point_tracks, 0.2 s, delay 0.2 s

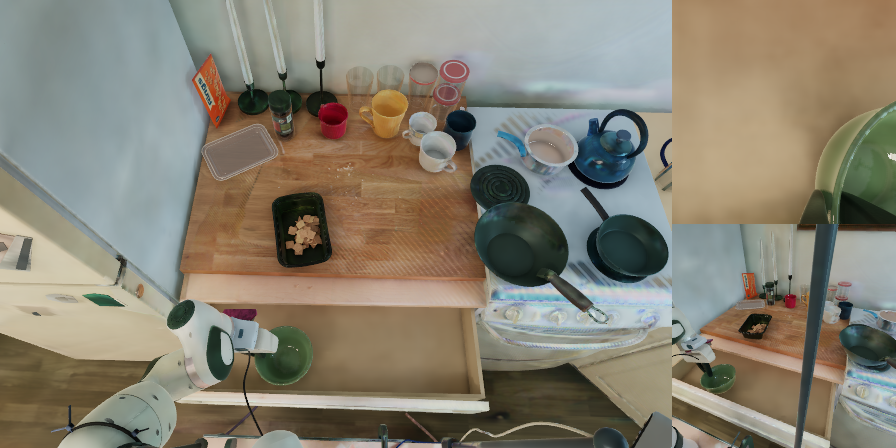R -203 351 1160, 35 49 80, 93 -9 -36, 10. Camera 1108, -1 -45 -89
0: (236.8, 342.1, 1.064)
1: (255.9, 354.0, 1.166)
2: (265.6, 354.2, 1.155)

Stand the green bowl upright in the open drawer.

0: (238.0, 343.8, 1.073)
1: (257.8, 353.4, 1.176)
2: (264.2, 353.5, 1.169)
